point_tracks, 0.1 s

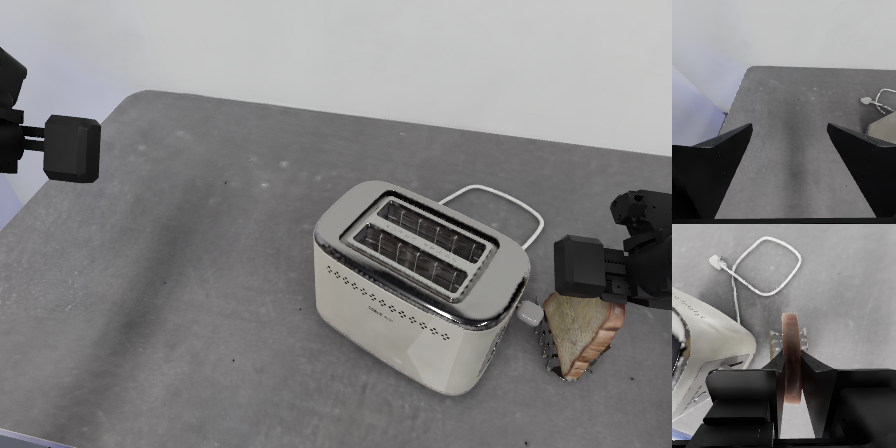R 319 77 600, -10 30 95, 99 14 6, 7. L -316 -87 563, 12 -11 99, 99 12 -10, 86. Camera 630, 0 -69 -72
0: (678.2, 266.3, 0.486)
1: (592.6, 287.3, 0.599)
2: (614.3, 290.3, 0.601)
10: (-37.8, 140.2, 0.445)
11: (98.0, 150.8, 0.558)
12: (10.0, 140.8, 0.569)

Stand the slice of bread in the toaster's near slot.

0: (700.7, 238.5, 0.455)
1: (609.1, 266.3, 0.568)
2: (626.0, 268.6, 0.570)
